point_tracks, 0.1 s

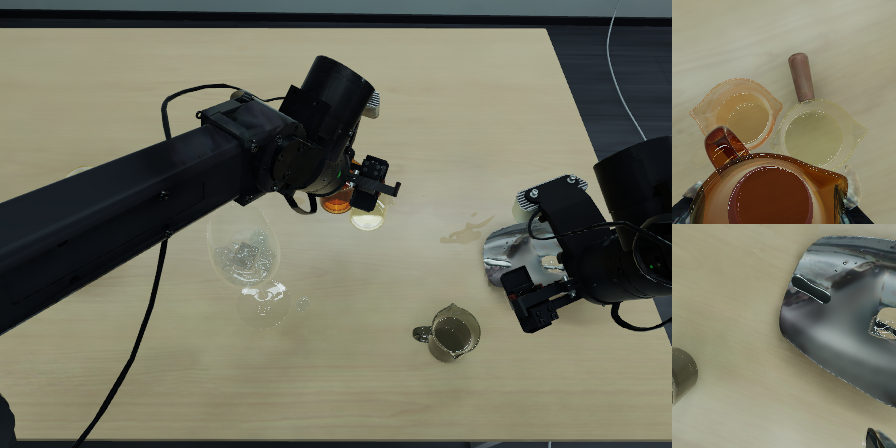R 239 67 515, -13 23 96, 92 -33 20, 86. L 5 -64 584, 22 -4 97, 92 33 -19, 60. Camera 600, 0 -53 -85
0: (623.3, 268.9, 0.399)
1: (505.7, 299.6, 0.504)
2: (582.9, 266.9, 0.526)
10: (315.4, 166.9, 0.467)
11: (368.5, 184.3, 0.576)
12: (311.8, 165.2, 0.592)

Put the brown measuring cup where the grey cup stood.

0: (615.3, 317.8, 0.372)
1: (486.2, 341.3, 0.471)
2: (556.8, 288.4, 0.503)
10: (259.9, 144.6, 0.473)
11: (318.7, 163.6, 0.584)
12: (270.2, 148.7, 0.597)
